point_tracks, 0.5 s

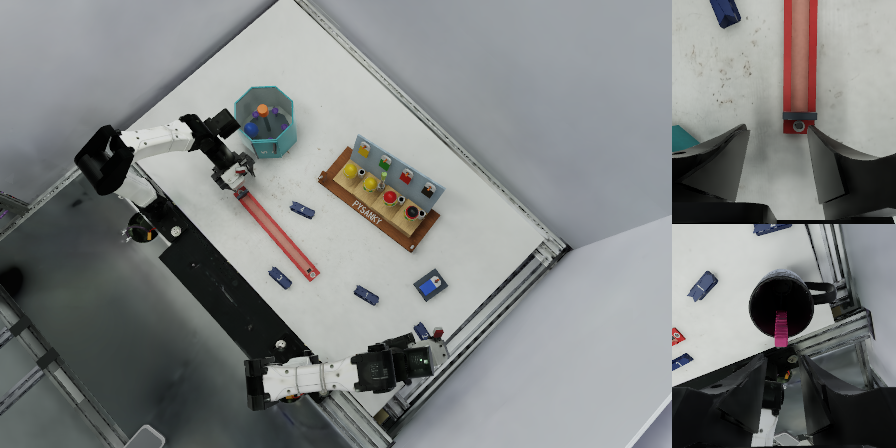R 123 317 1212, 30 13 94, 32 92 -23, 32. L -264 -120 1493, 52 66 54, -75 66 -9, 63. Camera 1487, 0 -22 -98
0: (376.9, 367.7, 1.098)
1: (385.0, 349.8, 1.217)
2: (392.7, 371.9, 1.206)
10: (216.5, 151.2, 1.428)
11: (232.3, 191.6, 1.489)
12: (254.6, 172.6, 1.497)

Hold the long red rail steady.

0: (376.9, 368.7, 1.091)
1: (386.0, 350.0, 1.210)
2: (393.5, 372.0, 1.199)
10: (213.2, 156.8, 1.439)
11: (228.0, 198.3, 1.492)
12: (250.7, 179.5, 1.505)
